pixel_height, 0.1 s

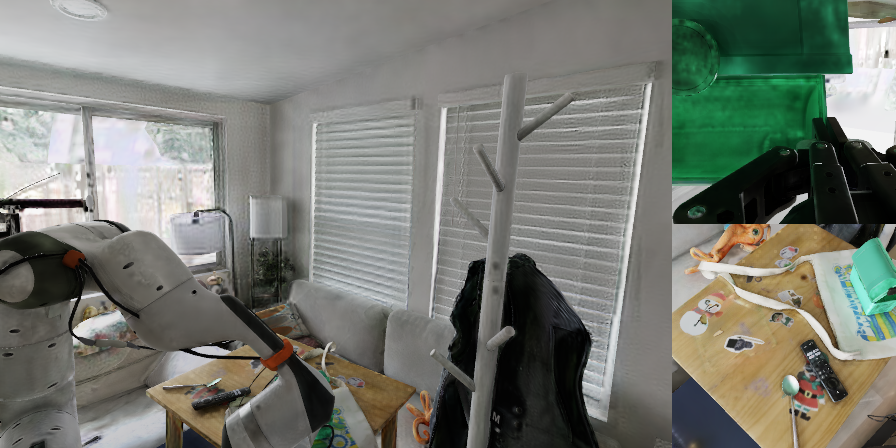R -132 508 785, -27 12 96, -96 -1 -27, 5. Camera 618, 0 13 99, 100 -3 0

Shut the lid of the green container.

R273395111500500500495
